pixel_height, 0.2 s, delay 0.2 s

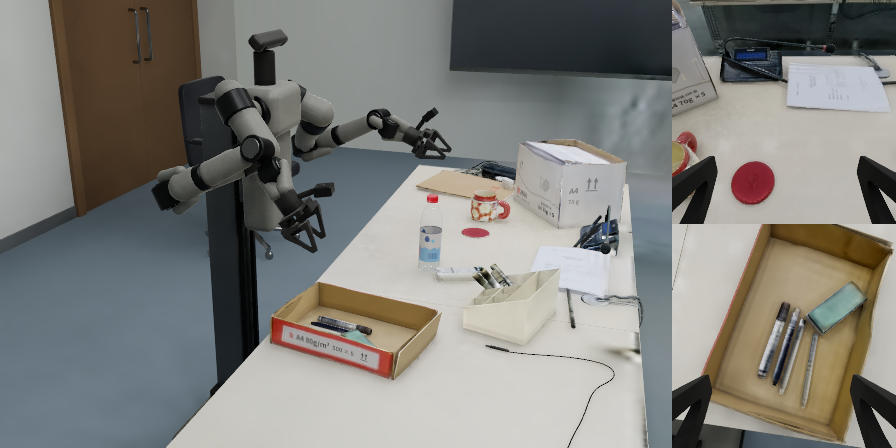R -45 623 1595, 57 81 -11, -19 0 -98, 89. L 338 577 2231, 87 38 -31, -33 0 -94, 89. Base. Camera 858, 0 34 94, 100 0 0

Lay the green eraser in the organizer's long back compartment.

R317241235500500500500 L445152281500500500500 B517510500
